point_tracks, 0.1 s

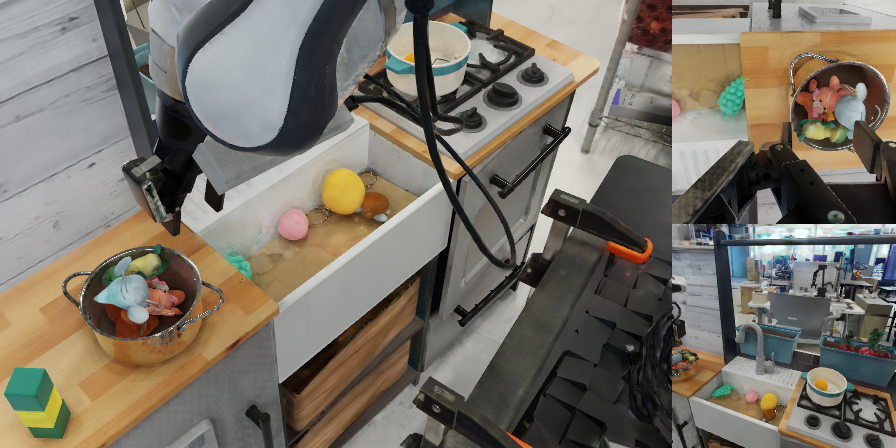R -137 -12 687, -19 63 75, -70 46 -55, 48. Camera 823, 0 -69 -72
0: (199.1, 119.9, 0.596)
1: (221.6, 196.4, 0.706)
2: (164.4, 228.1, 0.668)

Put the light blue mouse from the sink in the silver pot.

0: (216.6, 107.6, 0.585)
1: (237.1, 187.6, 0.694)
2: (180.3, 218.9, 0.657)
